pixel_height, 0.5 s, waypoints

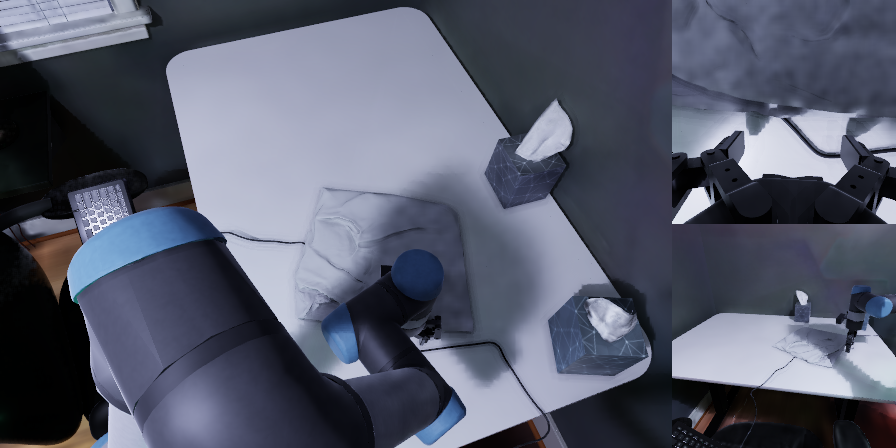R 119 941 318, 0 100 0, 100 0 -5, 85. Camera 961, 0 85 52, 100 0 0

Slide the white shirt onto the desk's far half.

R397337015500500500500
